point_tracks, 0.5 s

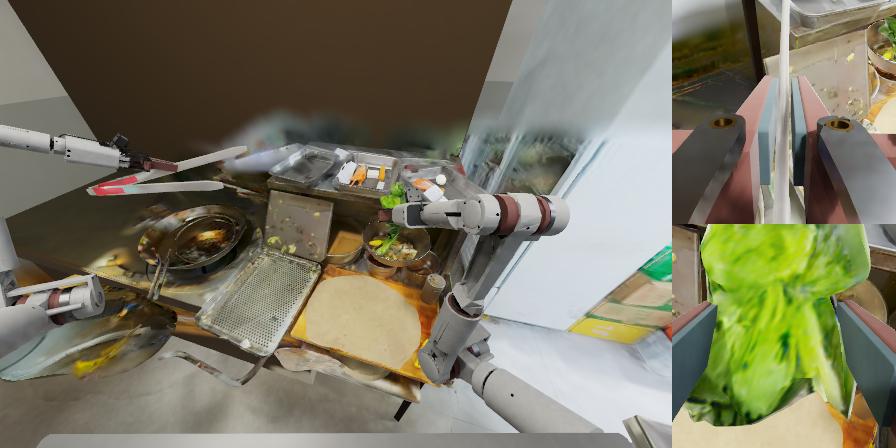R 155 -24 575, -2 -4 100, 100 -4 2, 57. L -464 -161 638, 62 2 78, 69 45 -56, 7. Base. Head 0 38. Camera 782, 0 -78 -62
0: (415.2, 214.6, 0.455)
1: (382.5, 215.2, 0.574)
2: (412.8, 214.1, 0.576)
10: (110.0, 155.5, 0.544)
11: (171.4, 168.0, 0.631)
12: (168.7, 165.0, 0.646)
base: (0.000, 0.000, 0.000)
head: (0.000, 0.663)

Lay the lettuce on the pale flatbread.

0: (397.0, 249.5, 0.572)
1: (380.0, 243.4, 0.696)
2: (403.7, 246.0, 0.687)
10: (110.0, 155.5, 0.544)
11: (171.0, 167.6, 0.633)
12: (169.0, 165.3, 0.644)
head: (0.000, 0.660)
